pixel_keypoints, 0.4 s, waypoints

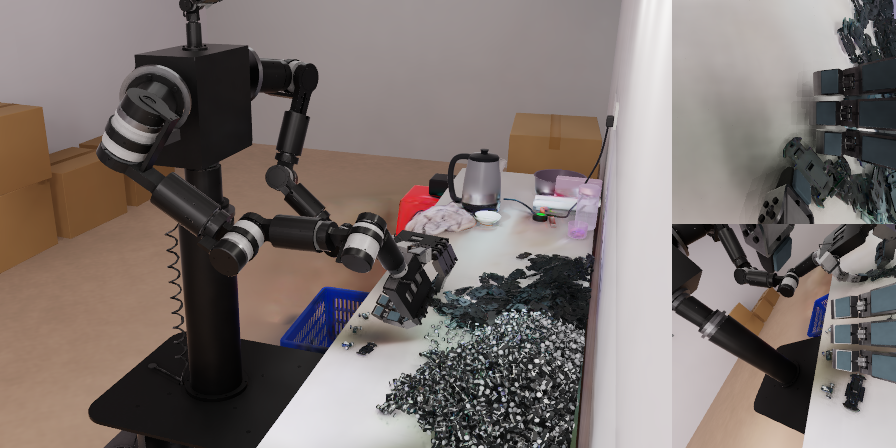R 113 114 1741, -71 -21 67, 0 -95 -30, 77, tips -110 -54 138, -132 -139 137, -108 -161 136, -83 -180 129. L 254 194 2082, 9 91 40, 99 -13 6, 28, tips -109 67 130, -103 105 128, -74 117 127, -53 138 120. Camera 907, 0 -94 -34

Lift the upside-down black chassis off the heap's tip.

R586591500546596499547544501t500499500m500500500r499499500 L587531496596585496582588497t500500500i502498499m500500500r501499500
